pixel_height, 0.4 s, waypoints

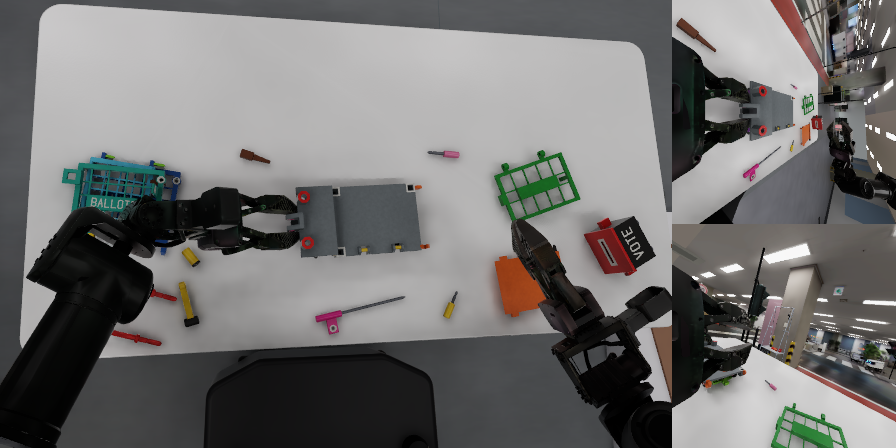R 393 652 111, -49 5 87, 26 96 9, 28. L 76 789 129, 87 49 9, 9 1 -100, 27. Camera 843, 17 97 16, 98 -18 0

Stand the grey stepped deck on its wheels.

R518227191500500500501 L297225049499500499515
